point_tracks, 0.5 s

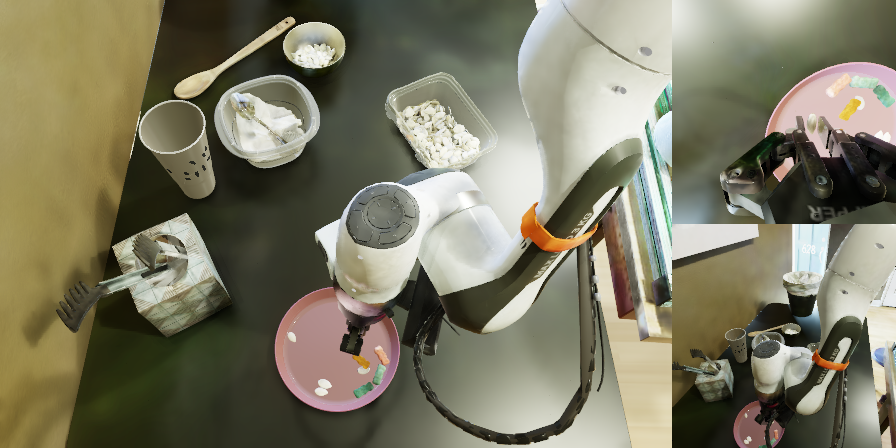R 35 154 813, -3 47 88, -30 84 -46, 23. Camera 817, 0 -45 -89
0: (364.8, 297.8, 0.707)
1: (362.9, 312.5, 0.823)
2: (355.0, 339.0, 0.803)

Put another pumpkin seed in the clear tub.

0: (363.9, 300.1, 0.710)
1: (361.8, 314.9, 0.826)
2: (353.9, 341.3, 0.805)
